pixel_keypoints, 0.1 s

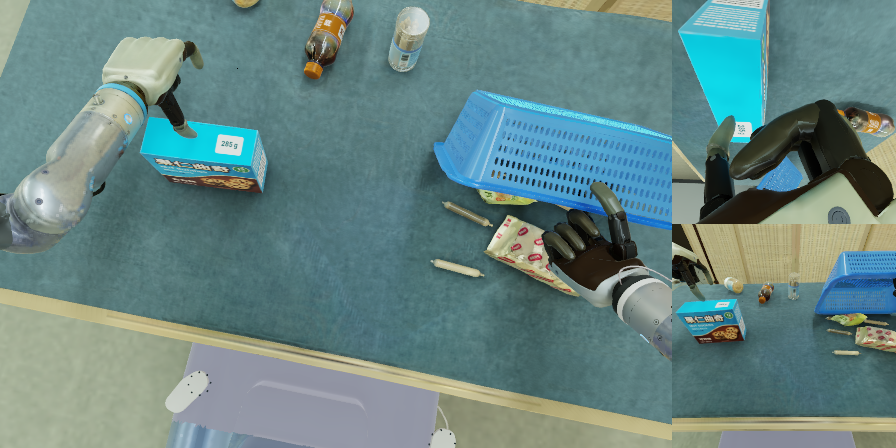R 319 -42 609, 21 -98 4, 2 4 100, 37, tips -30 98 114, -48 127 134, -43 83 84, -52 90 63, -65 85 49. L -206 -180 696, 45 20 87, 2 -98 21, 99, tips 14 70 139, 29 156 149, 27 82 90, 50 87 92, 55 81 62. Camera 805, 3 -22 -97

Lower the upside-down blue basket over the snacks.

R734597484771450459735463513t497494507i500510502 L290253500362262499355371501t500500500i500500500r500500500
